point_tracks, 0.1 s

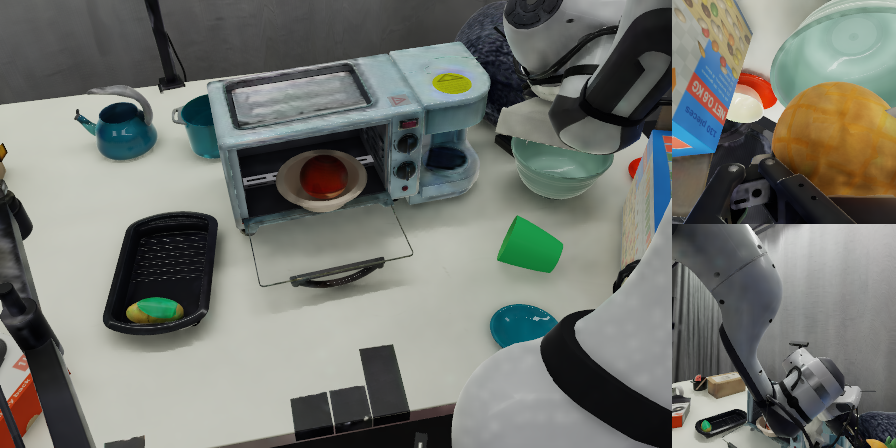R 387 -162 960, 49 25 83, -78 -30 55, 71. Camera 722, -4 -72 -69
0: (568.1, 87.9, 0.860)
1: (610.9, 127.5, 0.935)
2: (552.9, 115.6, 0.985)

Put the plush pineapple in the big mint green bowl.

0: (565.7, 82.1, 0.886)
1: (593.8, 115.9, 0.975)
2: (562.3, 108.6, 1.002)
